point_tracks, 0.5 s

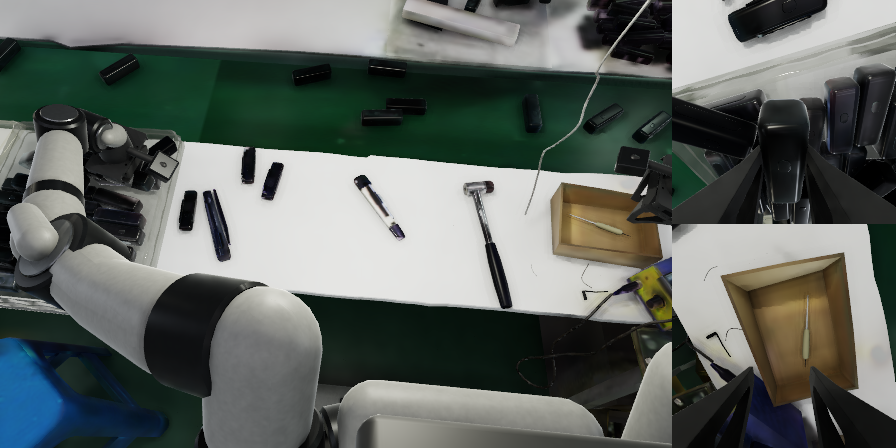R 534 -28 821, -18 35 92, 42 -82 39, 44. L -400 -95 901, -13 40 91, -32 85 -42, 31. Camera 878, 0 -45 -90
0: (697.6, 178.1, 0.711)
1: (633.8, 222.8, 0.809)
2: (639.8, 193.7, 0.834)
10: (111.3, 140.7, 0.792)
11: (123.9, 186.1, 0.890)
12: (137.1, 164.8, 0.912)

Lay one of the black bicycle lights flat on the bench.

0: (697.7, 178.2, 0.711)
1: (633.9, 223.0, 0.809)
2: (640.0, 193.4, 0.834)
10: (110.5, 140.1, 0.790)
11: (124.3, 182.9, 0.891)
12: (134.0, 167.3, 0.907)
